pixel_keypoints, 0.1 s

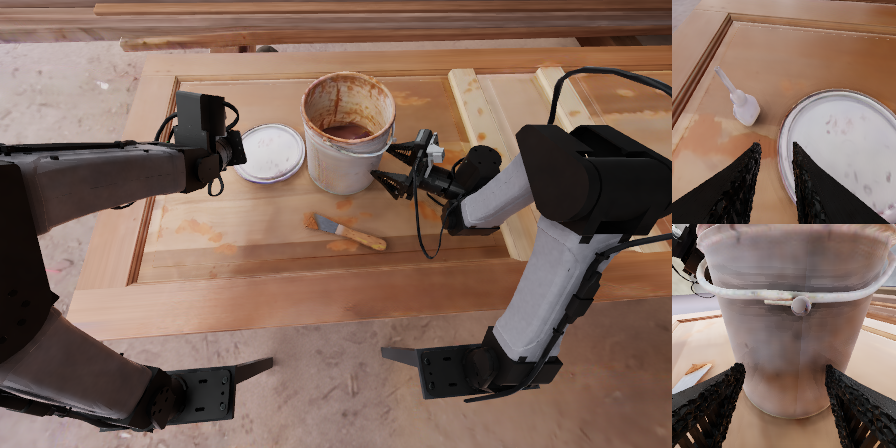R 103 -137 584, -90 -39 19, 43 -81 39, 76. L -251 -176 598, -22 -40 89, 97 -18 15, 30. Camera 558, 3 -40 -92

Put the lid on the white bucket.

R600436500540429502555385498 L379401520403388521378395521
